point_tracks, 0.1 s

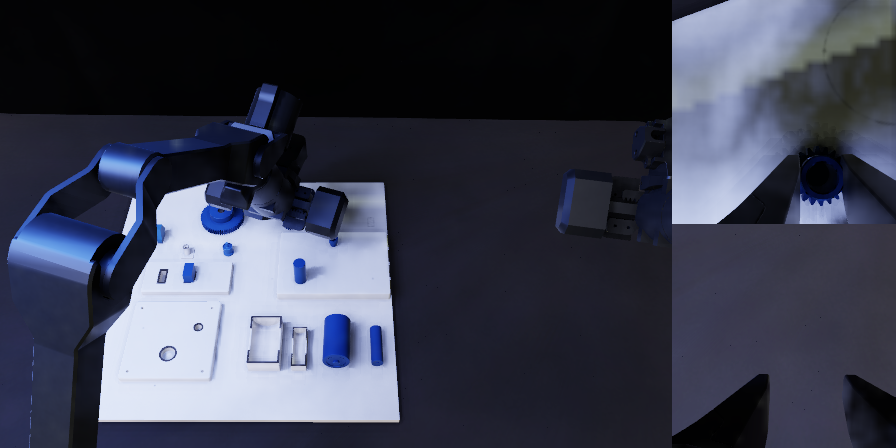R 316 -13 660, 13 -6 99, 98 13 -12, 27. L -68 -15 902, 17 24 95, 94 26 -23, 12. Camera 705, 0 -65 -76
0: (685.4, 217.0, 0.542)
1: (614.4, 208.7, 0.663)
2: (661.5, 214.7, 0.657)
10: (265.1, 188.8, 0.788)
11: (298.9, 216.6, 0.898)
12: (278.2, 210.8, 0.906)

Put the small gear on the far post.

0: (685.4, 217.2, 0.542)
1: (613.9, 208.8, 0.663)
2: (661.9, 214.9, 0.657)
10: (263.7, 184.6, 0.782)
11: (295.8, 212.6, 0.893)
12: (279.0, 208.0, 0.899)
